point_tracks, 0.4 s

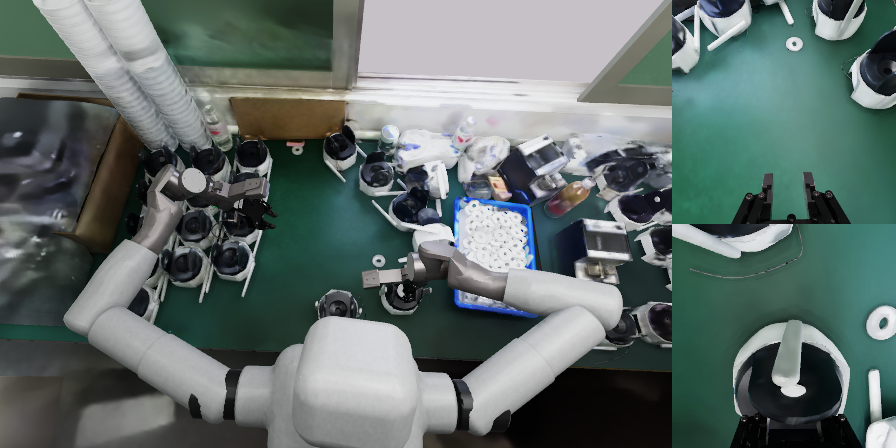R 203 196 1072, -2 40 92, -2 -92 40, 40. L -182 -10 1025, 65 35 67, -7 91 -40, 28. Camera 1145, 2 -40 -92
0: (413.6, 279.7, 0.962)
1: (405.6, 300.2, 1.060)
2: (403.7, 280.1, 1.084)
10: (236.4, 204.1, 0.944)
11: (270.6, 228.2, 1.015)
12: (273.1, 212.7, 1.034)

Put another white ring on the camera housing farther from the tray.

0: (415.6, 276.4, 0.940)
1: (407.6, 300.7, 1.035)
2: (405.0, 274.9, 1.065)
10: (236.4, 204.1, 0.944)
11: (270.6, 228.3, 1.015)
12: (273.1, 212.5, 1.034)
